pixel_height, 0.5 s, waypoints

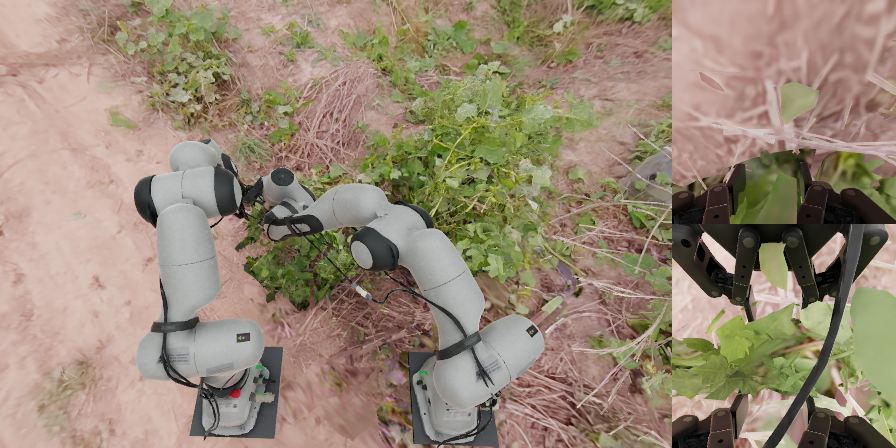R -230 1216 717, -26 95 15, 48 0 88, 51. L -307 1242 759, 31 94 -17, 48 0 88, 50. Camera 1277, 2 87 50, 100 -2 0

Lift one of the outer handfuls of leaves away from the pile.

R269219059502500505499 L251212045498500499501
